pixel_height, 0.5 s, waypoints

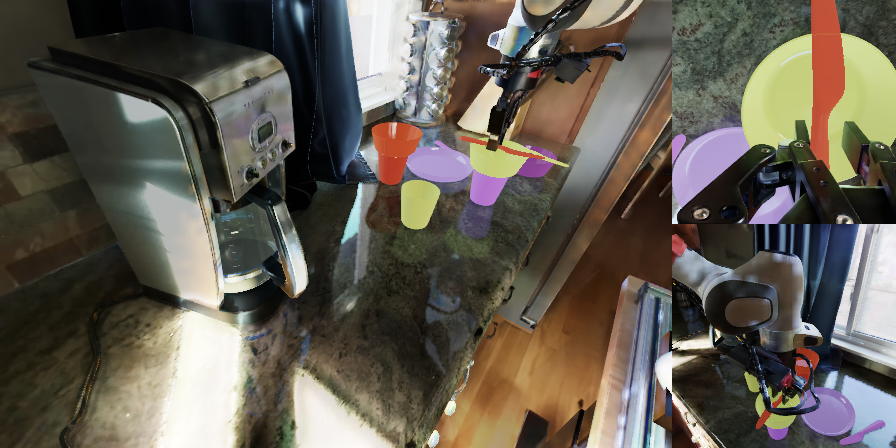R 347 283 663, 0 100 0, -62 0 -78, 32. Camera 428, 1 61 79, 100 -1 0

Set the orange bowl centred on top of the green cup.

R479114194494505505501
